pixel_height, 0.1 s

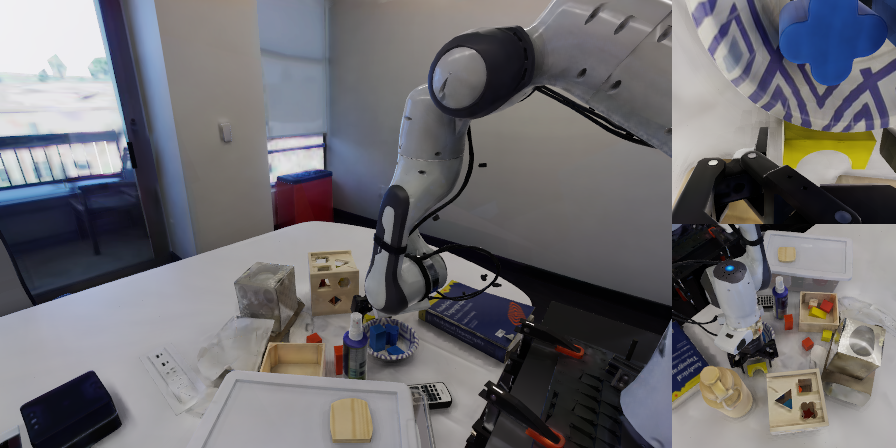R 102 572 752, -8 95 29, -96 0 -27, 82. Camera 590, 0 36 93, 100 1 0

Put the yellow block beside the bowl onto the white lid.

R375319019500500500496
